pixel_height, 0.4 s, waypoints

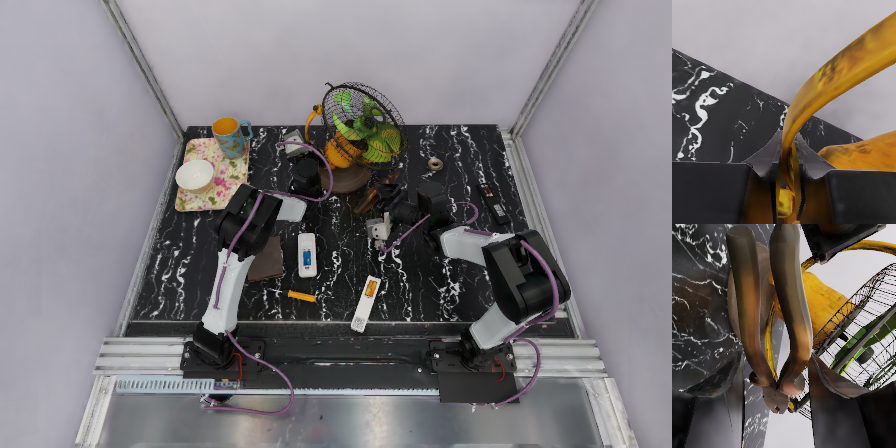R 99 817 567, -78 31 54, -17 -94 30, 49. L -87 825 764, -13 -8 99, 88 -46 8, 9. Camera 951, -2 86 51, 100 2 0

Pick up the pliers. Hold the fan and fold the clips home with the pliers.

R378194138502499500457 L312144122498500502491
